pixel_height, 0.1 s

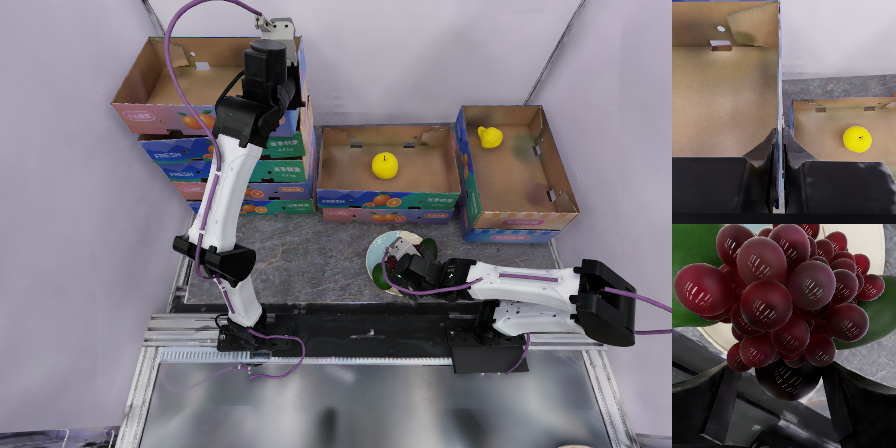R 187 905 323, -17 84 52, 74 -24 63, 78. L -121 492 621, 7 33 94, 100 0 -8, 4. Camera 955, -4 87 49, 100 5 0

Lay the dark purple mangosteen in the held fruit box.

R418278051502501499459 L290082481505500501496
